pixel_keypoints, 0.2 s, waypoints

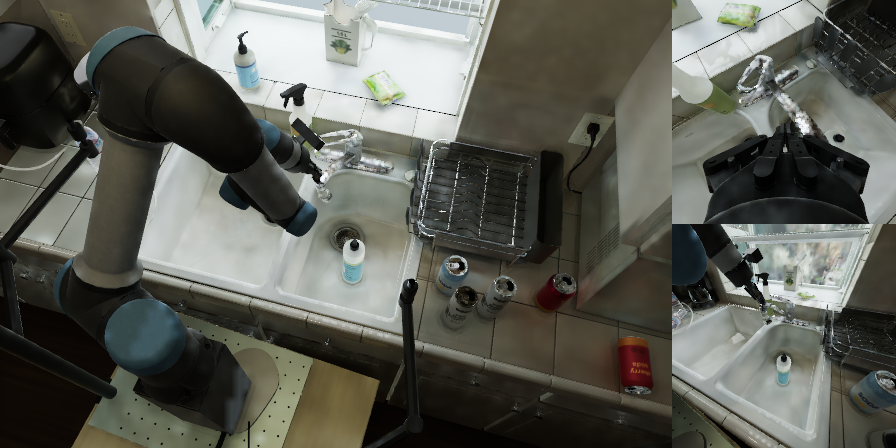R -54 -142 1290, 39 15 91, 64 67 -38, 1. Camera 1210, 0 -50 -86

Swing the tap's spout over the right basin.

R469408493487424493490430495
